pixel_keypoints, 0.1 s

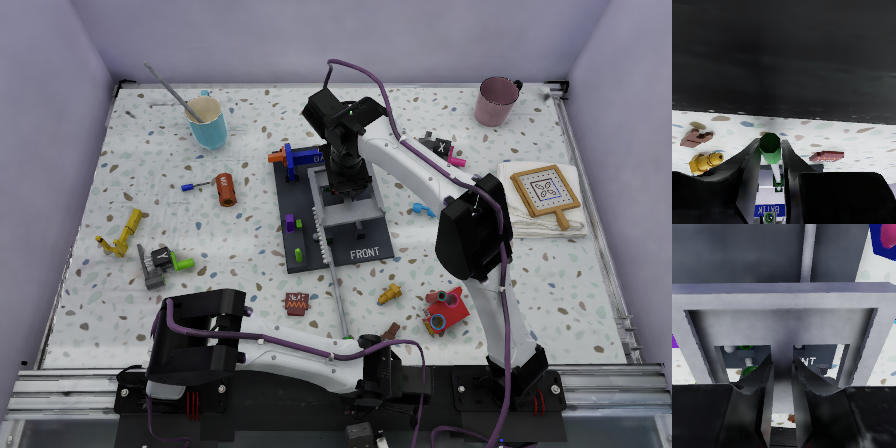R 19 -57 996, -5 24 97, 98 -18 9, 16. L 28 246 914, -5 26 96, -98 16 -9, 18. Camera 949, 0 -48 -88

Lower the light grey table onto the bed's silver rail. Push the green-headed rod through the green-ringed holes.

R498429514490457514499455512 L518696498508697500519694498
